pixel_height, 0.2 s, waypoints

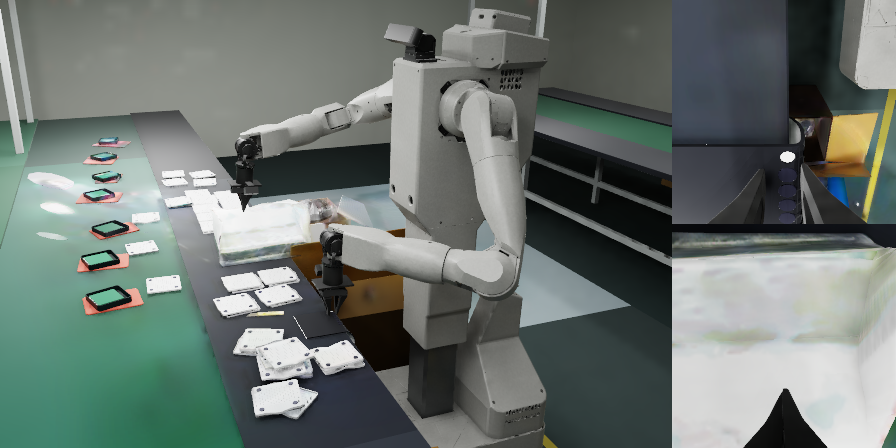R -311 714 2111, -8 100 -3, -93 -8 -36, 0. L -10 862 1654, -1 100 1, 95 1 32, 22. Camera 876, 0 34 94, 100 0 0

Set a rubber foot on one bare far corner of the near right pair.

R243208164499500500500 L333311012500500500485
